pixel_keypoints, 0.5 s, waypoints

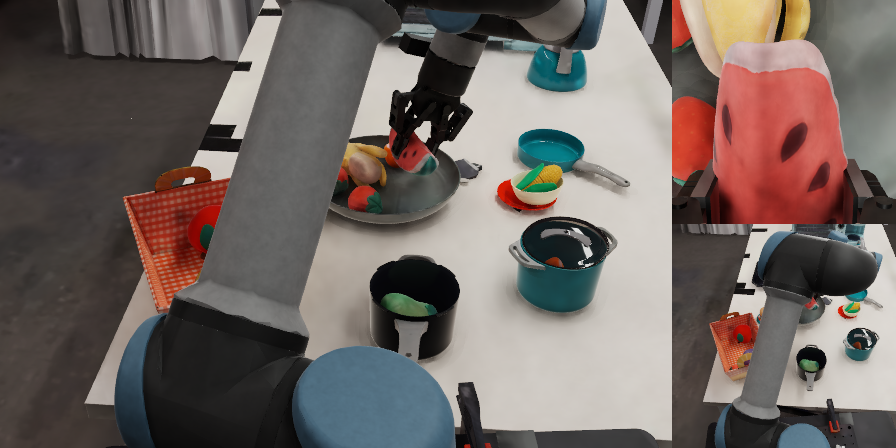R 121 -115 1279, -32 84 43, 87 8 48, 43. Camera 737, 0 -82 -57

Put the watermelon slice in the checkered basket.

R515287392472395407486400393
